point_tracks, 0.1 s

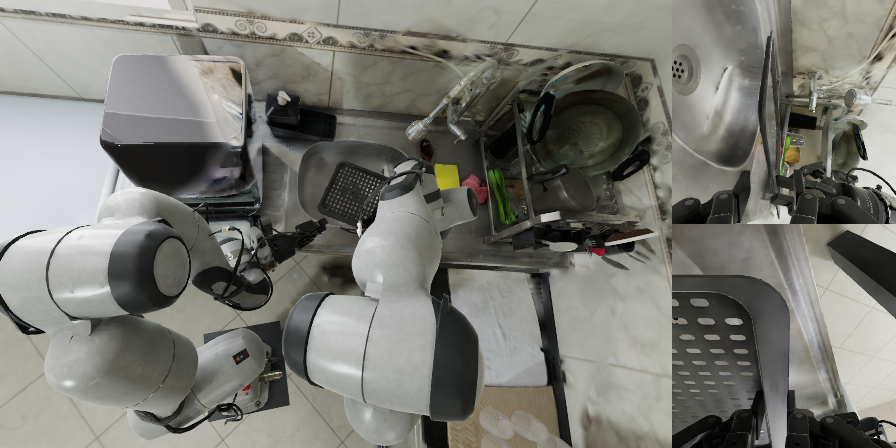R 84 5 946, -62 16 77, -35 82 -45, 22. L -40 4 933, 82 -46 34, 14 -41 -90, 40. Camera 1014, 8 -26 -96
0: (393.2, 219.0, 0.854)
1: (365.5, 220.1, 0.956)
2: (361.3, 231.4, 0.936)
10: (288.2, 244.2, 0.892)
11: (323.9, 221.1, 0.906)
12: (321.8, 229.2, 0.959)

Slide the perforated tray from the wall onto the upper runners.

0: (393.2, 219.1, 0.854)
1: (364.5, 223.0, 0.951)
2: (362.4, 228.5, 0.941)
10: (288.2, 244.2, 0.892)
11: (323.8, 221.2, 0.906)
12: (321.9, 229.2, 0.959)
